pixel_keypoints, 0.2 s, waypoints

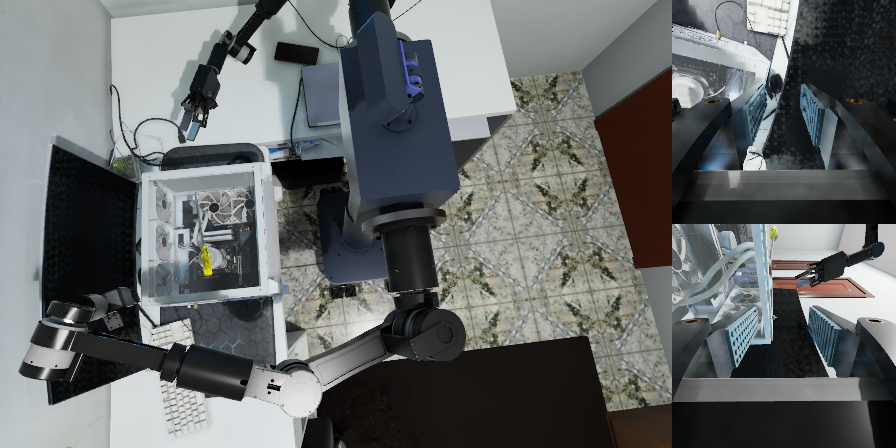R -443 -276 1072, -24 93 -26, 2 -26 -96, 48. L -524 190 867, -35 16 92, -87 32 -38, 32. Camera 1271, 0 -21 -98

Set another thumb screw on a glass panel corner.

R367313500358372504348353496 L282640546281640541306628542
